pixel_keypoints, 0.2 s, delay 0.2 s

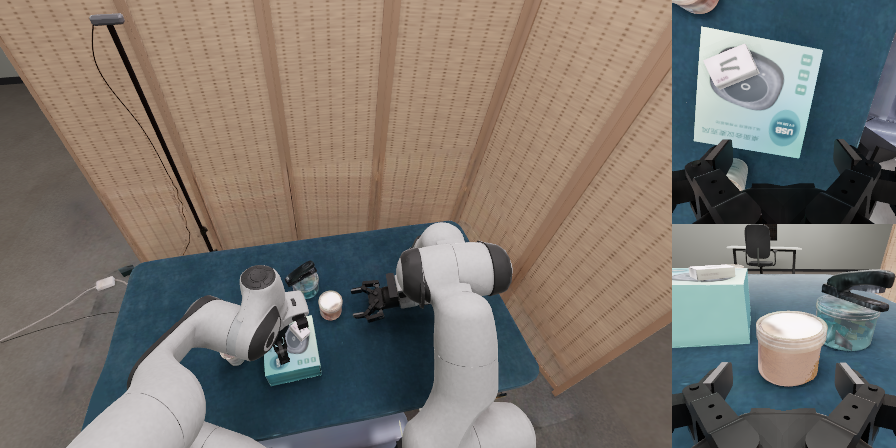R 62 277 1175, -96 21 16, -5 -75 66, 85. L -153 326 919, 1 67 74, 37 68 -63, 85. Camera 1106, -1 -68 -73

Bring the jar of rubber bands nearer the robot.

R549624494514648503517604510 L441648498453708494441652501
